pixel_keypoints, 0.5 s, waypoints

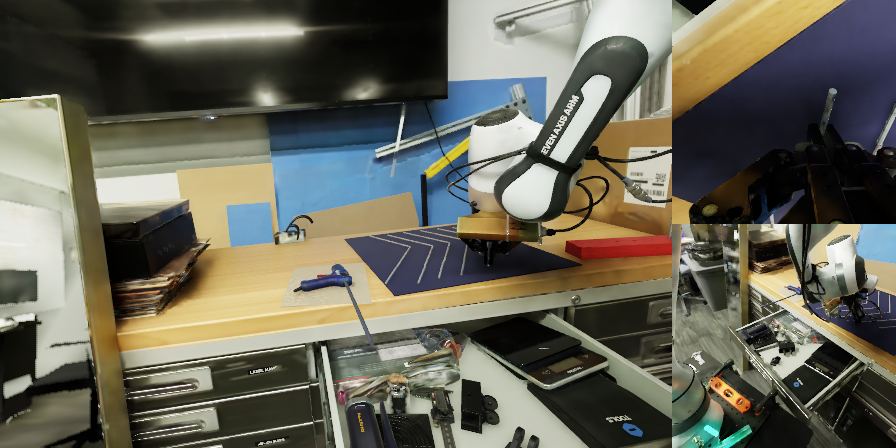R 354 80 757, 24 77 59, -91 -4 42, 4. Camera 298, -7 -97 -23

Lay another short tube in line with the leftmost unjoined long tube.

R651492511654551513646550509
